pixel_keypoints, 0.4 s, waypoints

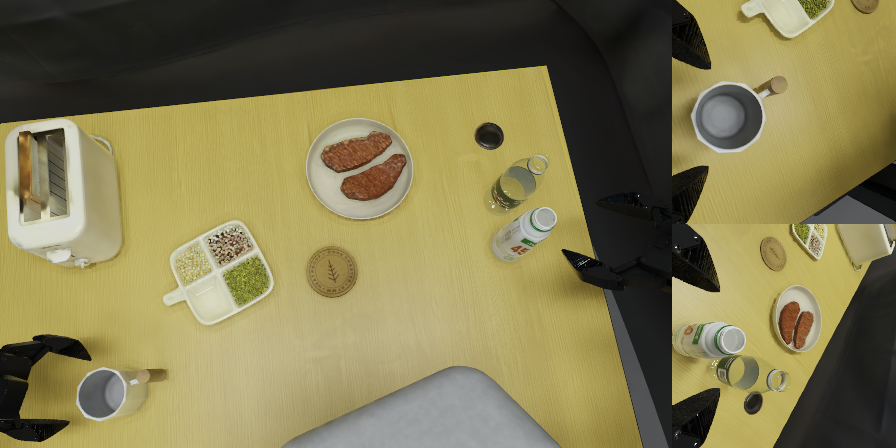R 361 2 810, -60 -29 75, 63 -75 21, 92. L -403 266 858, 48 35 81, -23 94 -26, 92. Camera 1017, 0 -26 -96

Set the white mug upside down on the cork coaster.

R820541500718542501756463500 L211739560263803554288703552
